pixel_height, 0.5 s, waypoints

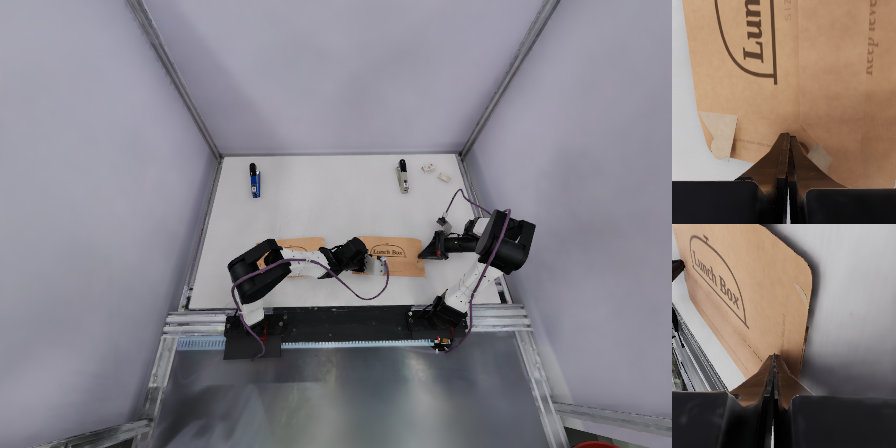R 326 937 387, -80 56 22, 58 81 3, 0. L 90 931 372, 61 71 35, -5 48 -87, 0. Camera 951, 0 87 49, 100 0 0

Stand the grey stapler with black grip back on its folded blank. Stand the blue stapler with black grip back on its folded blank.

R428244080510498494500 L357251068500497504500
